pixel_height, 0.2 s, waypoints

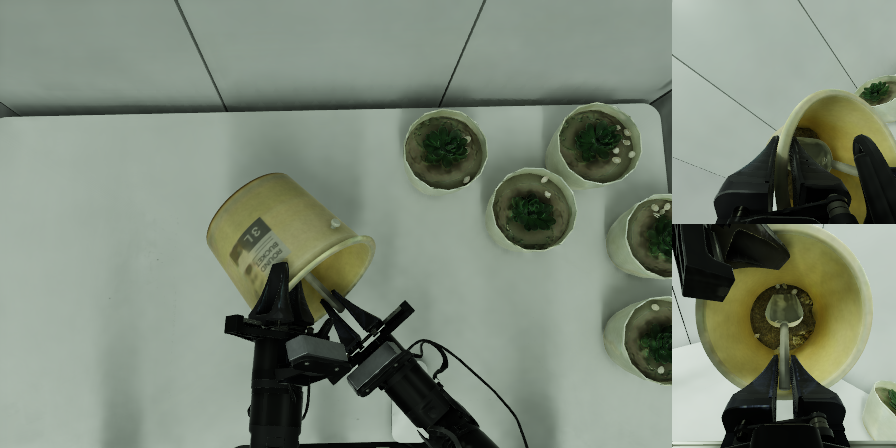R -3 898 36, -67 7 74, 73 -11 67, 11. L -59 785 63, 4 18 98, 68 71 -16, 11. Camera 1146, 0 99 16, 100 0 0

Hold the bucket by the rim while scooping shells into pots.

R334302247499500500489 L284275362500499500489
